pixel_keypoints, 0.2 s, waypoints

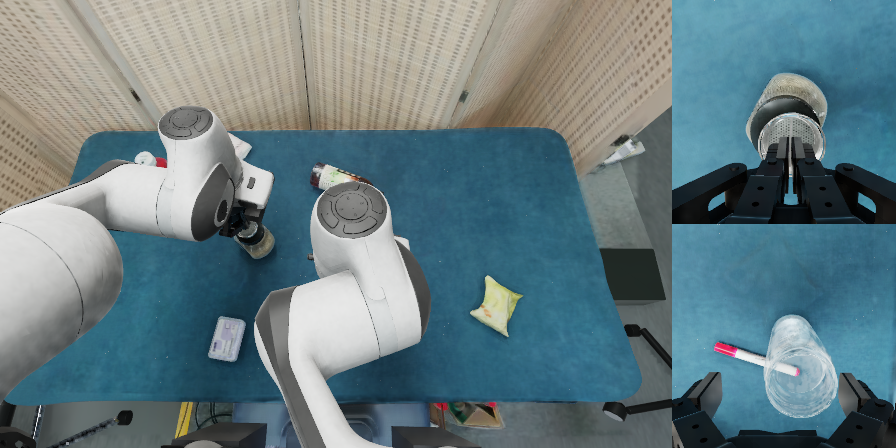R 13 115 657, -1 40 92, -5 92 -40, 80. L -198 -5 780, 0 40 92, -20 90 -39, 3. Camera 870, 0 -39 -92

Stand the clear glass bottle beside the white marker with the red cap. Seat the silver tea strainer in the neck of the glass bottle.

R535544495532534498529619495 L395451443410498453412488450
